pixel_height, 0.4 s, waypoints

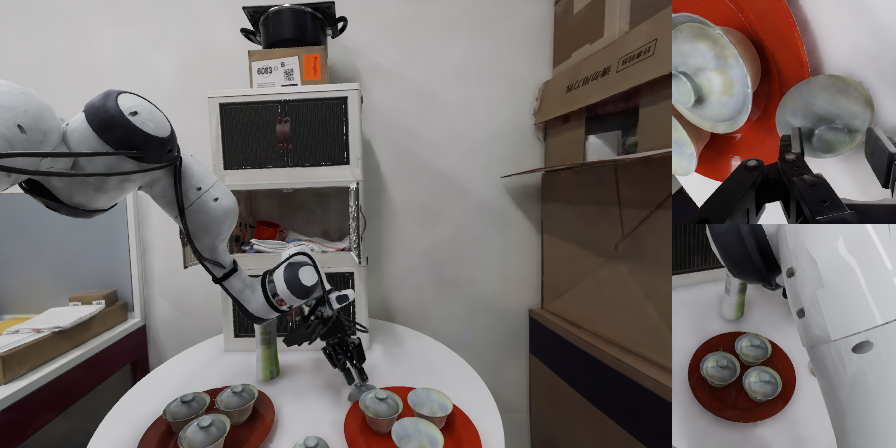R 35 411 658, 44 87 -21, -58 45 67, 46. Camera 459, 0 6 100, 100 4 0

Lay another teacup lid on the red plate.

R356379049500500500499
